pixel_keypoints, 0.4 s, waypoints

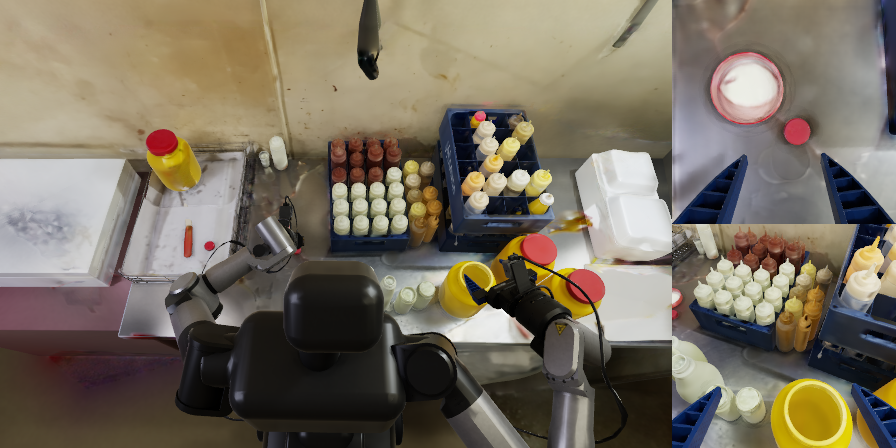R 390 124 996, -29 -40 87, 93 -35 14, 102. L -166 57 1334, 0 4 100, 100 0 0, 57. Camera 1343, 0 -46 -89

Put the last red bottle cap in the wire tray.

L455536556471534551447535551
